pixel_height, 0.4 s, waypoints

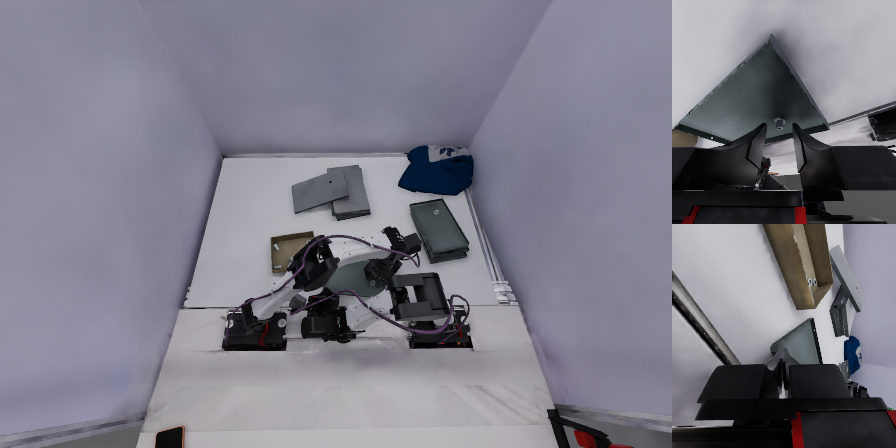R -39 944 273, -38 48 79, 31 -74 60, 0. L 137 939 311, -2 100 -1, 77 1 -64, 43. Camera 969, 0 87 50, 100 0 0

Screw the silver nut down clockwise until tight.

R326290025500500498500 L374281019500500500491
